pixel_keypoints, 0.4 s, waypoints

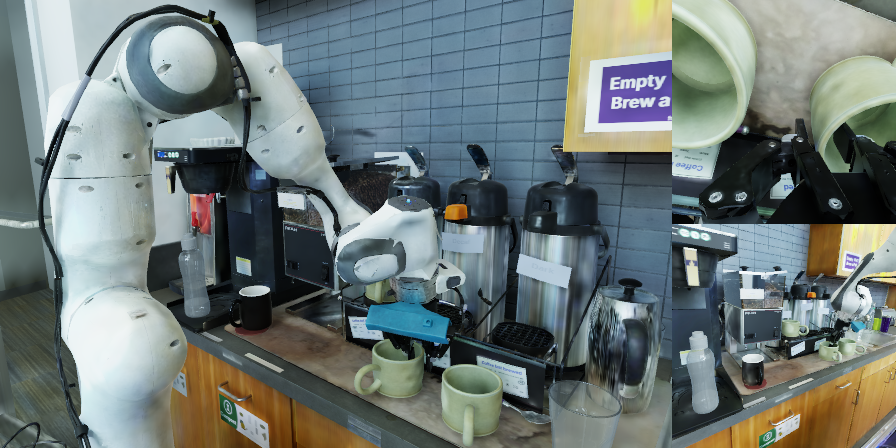R 165 269 860, 14 89 44, -89 -8 44, 31. Camera 498, -2 -98 -19

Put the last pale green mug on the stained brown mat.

R577593483597674481568665486
